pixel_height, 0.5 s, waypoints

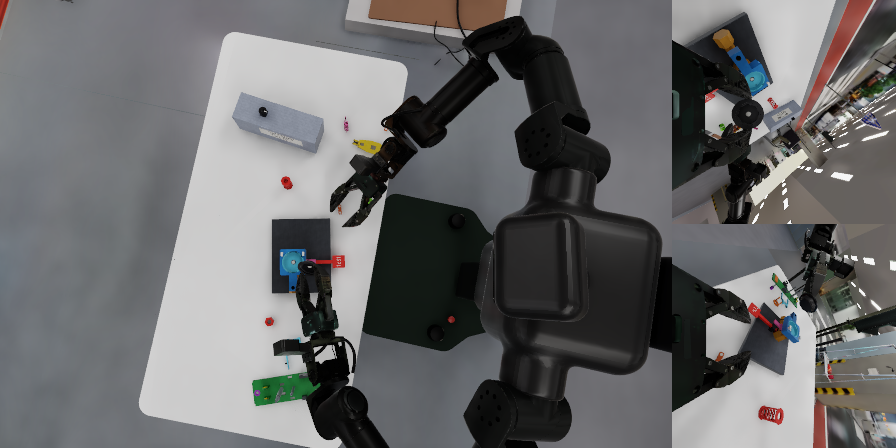R 13 1118 136, -61 47 -63, -56 30 77, 56. L -62 1023 -7, -21 30 93, 58 -73 36, 59. Camera 1193, 1 99 11, 100 -1 0

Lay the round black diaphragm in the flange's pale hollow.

R338219076500500500499 L300266155455532536459
